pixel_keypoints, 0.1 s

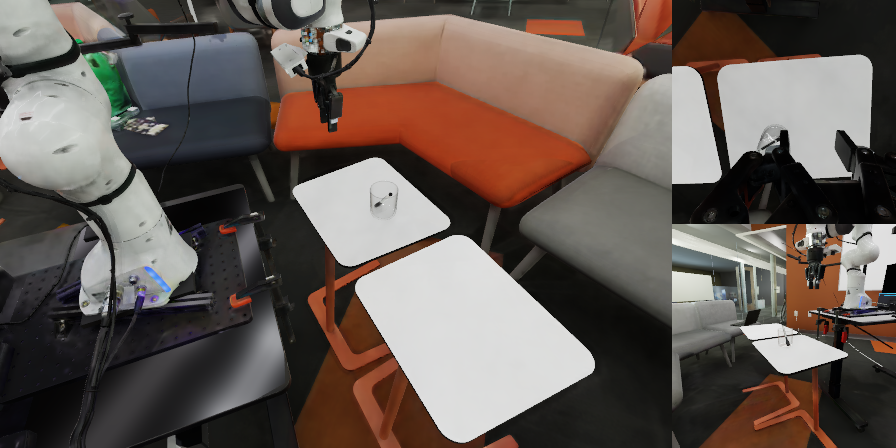R -19 -245 832, 4 75 66, -36 -61 71, 50. Camera 703, -7 -71 -70

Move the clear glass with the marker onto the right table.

R504290533511370535502355526
